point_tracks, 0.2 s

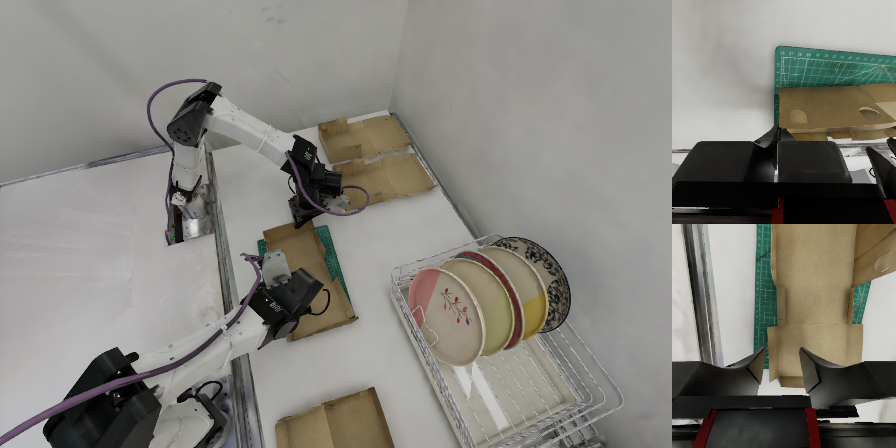R -123 200 777, -18 -6 98, 94 -29 16, 55. L -107 1 914, 1 58 82, 35 76 -54, 2. Camera 825, 0 -54 -84
0: (288.3, 321.9, 0.659)
1: (272.1, 309.1, 0.771)
2: (301.2, 299.3, 0.783)
10: (294.5, 197.9, 0.816)
11: (300.4, 227.3, 0.908)
12: (298.3, 221.5, 0.920)

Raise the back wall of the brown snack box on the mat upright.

0: (288.5, 328.1, 0.672)
1: (271.7, 316.1, 0.783)
2: (300.6, 306.1, 0.797)
10: (294.5, 197.9, 0.816)
11: (300.3, 227.0, 0.909)
12: (298.4, 221.8, 0.919)
